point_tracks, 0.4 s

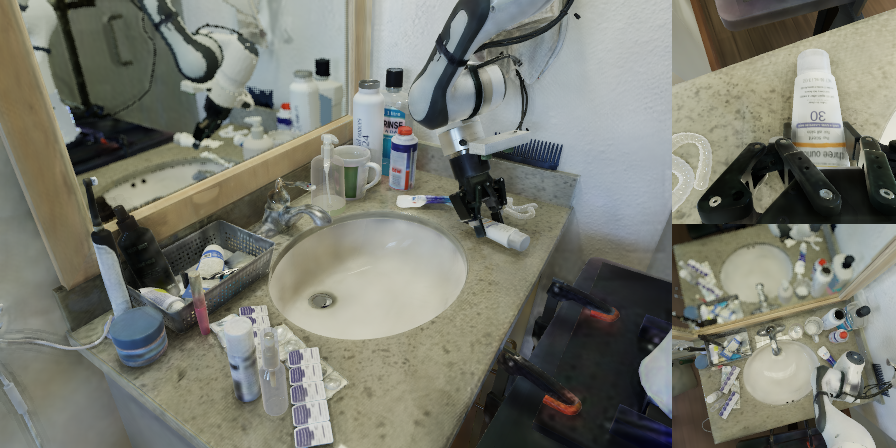R 317 10 931, 31 95 2, -83 28 -49, 53. Camera 503, -1 -86 -51
0: (472.7, 173.0, 0.928)
1: (501.6, 223.8, 0.949)
2: (478.2, 233.8, 0.914)

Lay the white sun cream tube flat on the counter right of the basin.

0: (474.8, 171.3, 0.930)
1: (498.4, 224.1, 0.941)
2: (488.2, 228.8, 0.925)
